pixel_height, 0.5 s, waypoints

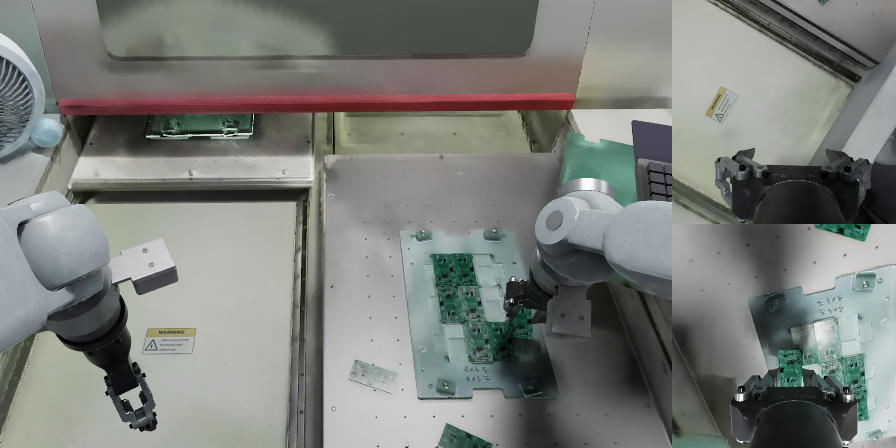R 284 755 452, 5 97 25, -98 0 20, 33. L -244 678 296, 0 100 0, 51 0 -86, 100. Camera 857, 0 76 65, 100 0 0

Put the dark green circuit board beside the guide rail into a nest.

R499300090498474500489 L140394179500500500501
